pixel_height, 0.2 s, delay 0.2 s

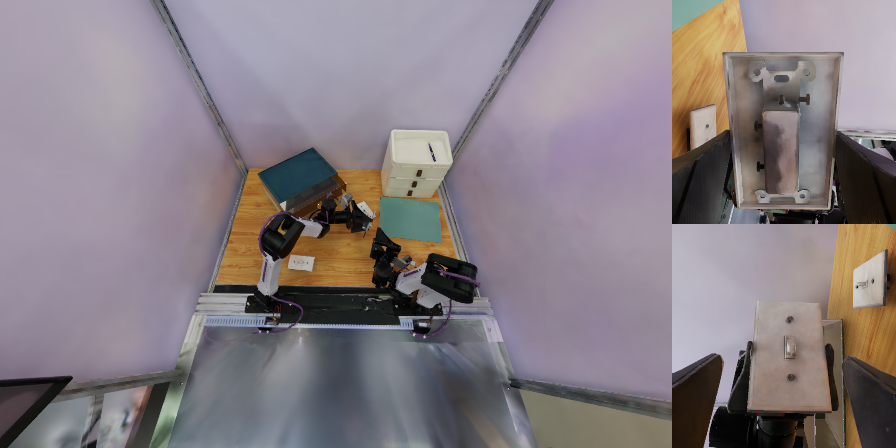R 174 799 408, 26 0 97, 0 100 0, 85. L 135 807 474, 99 9 10, 9 -100 -3, 69. Camera 954, 0 86 50, 100 0 0

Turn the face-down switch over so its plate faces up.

R378236153499500499500 L370221153495492491487
